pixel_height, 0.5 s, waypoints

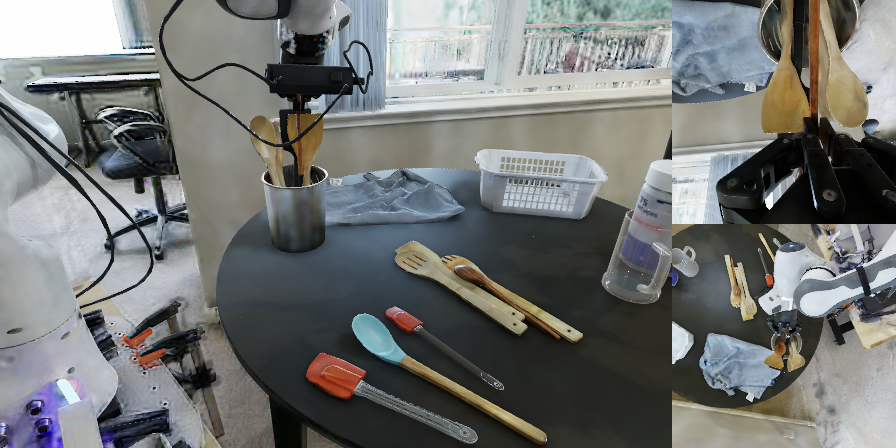R -78 177 863, -15 76 64, -98 -6 -16, 11. Camera 495, -1 46 89, 100 2 0

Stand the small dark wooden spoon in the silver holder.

R289097326512492497489
